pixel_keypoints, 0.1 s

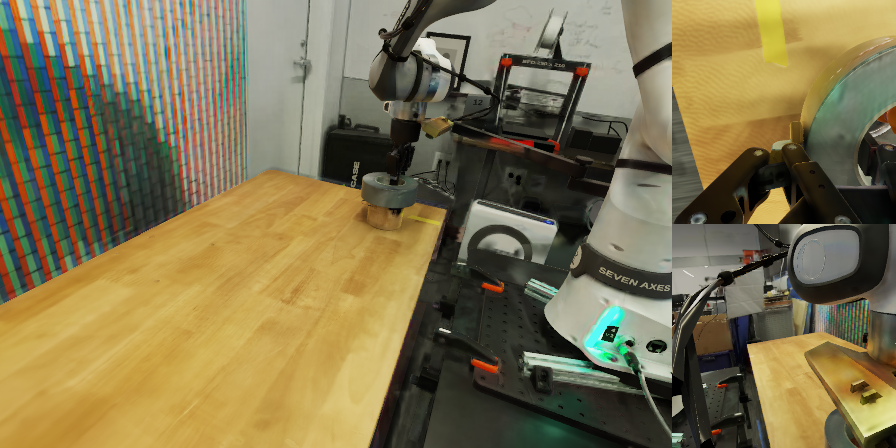R 162 -110 1041, -8 91 42, -49 33 -81, 36. Camera 435, 10 -90 -43

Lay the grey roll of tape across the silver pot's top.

R566374505564433521552447490
